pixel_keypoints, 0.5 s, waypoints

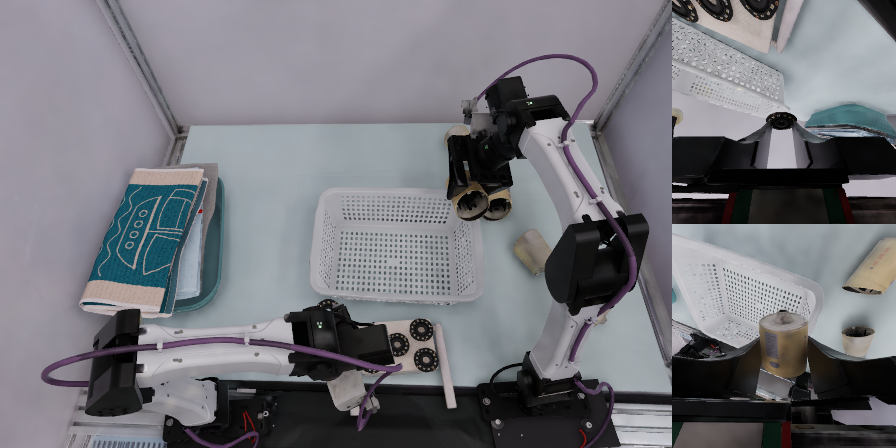R 260 -66 930, -27 28 92, 96 -2 29, 63. L -12 169 840, 9 5 99, -90 44 6, 33. Camera 959, -6 -53 -84

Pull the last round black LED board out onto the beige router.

R749405562705443568722438549 L534629579529658552539654556
